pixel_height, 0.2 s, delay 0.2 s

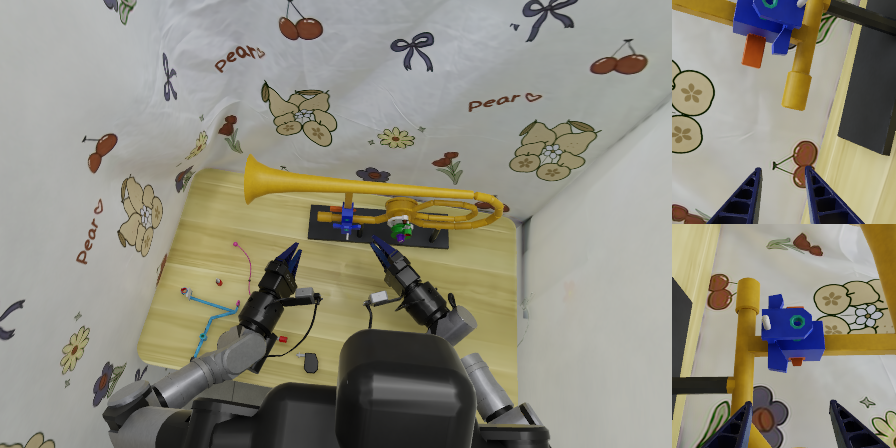R 112 1125 457, -65 1 76, -1 -100 0, 49. L -81 1143 445, 46 12 88, 23 94 -25, 29. Camera 1292, 1 91 41, 100 -1 0

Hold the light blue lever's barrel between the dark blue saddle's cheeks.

R373243167500500500499 L283265137485488487501
